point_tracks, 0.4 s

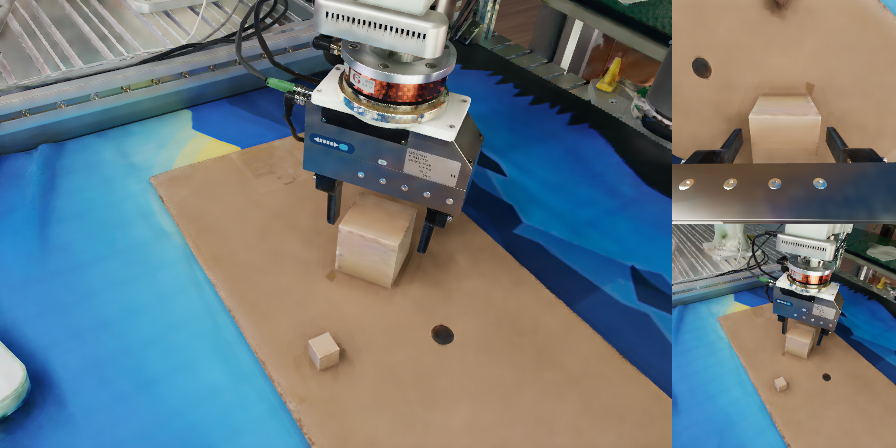R 41 3 583, -6 74 67, -92 -30 25, 86. Camera 446, 6 -74 -67
0: (394.0, 122.5, 0.503)
1: (430.0, 243.9, 0.570)
2: (328.9, 211.0, 0.596)

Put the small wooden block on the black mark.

0: (381.2, 98.7, 0.438)
1: (415.4, 250.0, 0.494)
2: (320.8, 192.9, 0.542)
